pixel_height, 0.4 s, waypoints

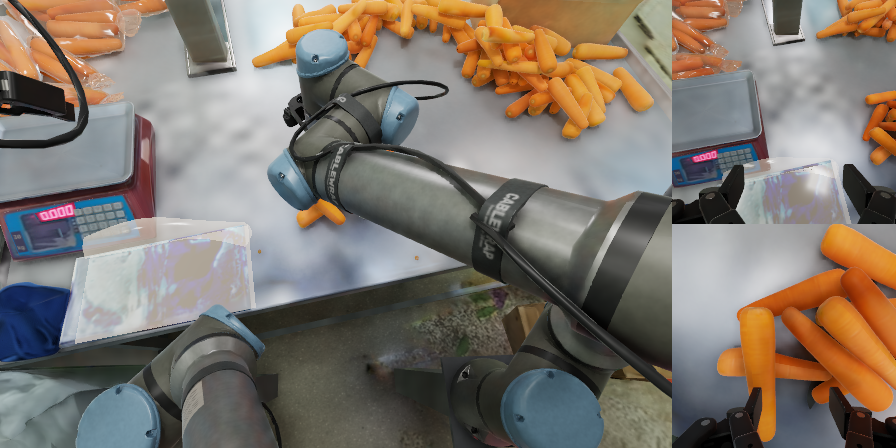R -8 636 382, 4 100 -4, 78 0 63, 64. L -372 321 284, -2 88 47, 100 1 3, 87. Camera 752, 0 92 39, 100 0 0

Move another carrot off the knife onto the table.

R314186107499494499500
